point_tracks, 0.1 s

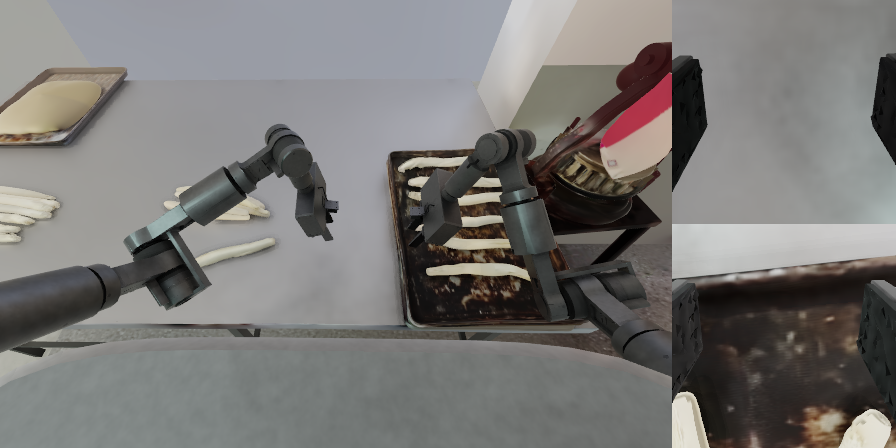R 213 30 796, -25 54 80, 10 -81 58, 49. L -22 12 810, 27 56 78, 0 81 -58, 51. Base. Camera 808, -1 -59 -81
0: (436.8, 209.2, 0.700)
1: (414.6, 245.6, 0.777)
2: (413.2, 224.6, 0.816)
10: (313.8, 201.8, 0.716)
11: (328.0, 239.2, 0.789)
12: (328.3, 218.3, 0.831)
base: (0.000, 0.000, 0.000)

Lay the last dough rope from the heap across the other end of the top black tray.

0: (436.8, 209.2, 0.700)
1: (414.5, 245.3, 0.777)
2: (413.2, 224.9, 0.816)
10: (313.8, 201.8, 0.716)
11: (328.0, 239.1, 0.790)
12: (328.3, 218.3, 0.831)
base: (0.001, 0.009, 0.017)
